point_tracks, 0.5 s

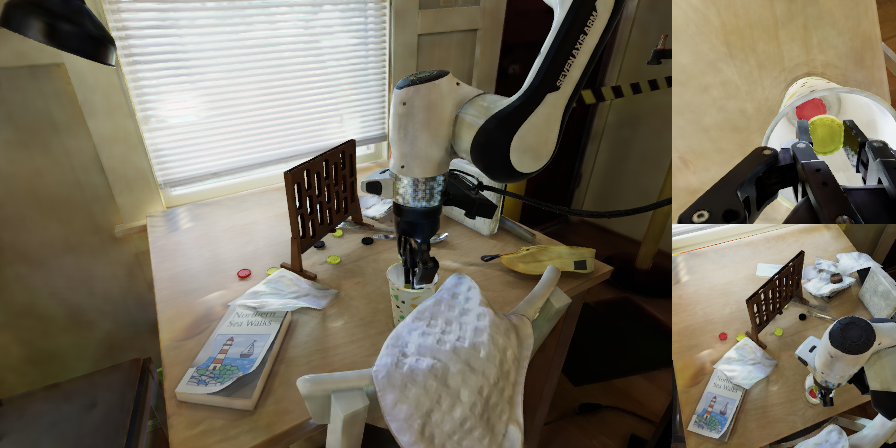R 137 107 656, 6 88 47, 17 45 -87, 29. Camera 501, -6 -88 -47
0: (416.2, 225.1, 0.599)
1: (408.7, 276.8, 0.677)
2: (418.6, 293.4, 0.634)

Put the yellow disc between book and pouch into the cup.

0: (416.9, 218.9, 0.594)
1: (408.3, 269.6, 0.678)
2: (421.1, 290.5, 0.623)
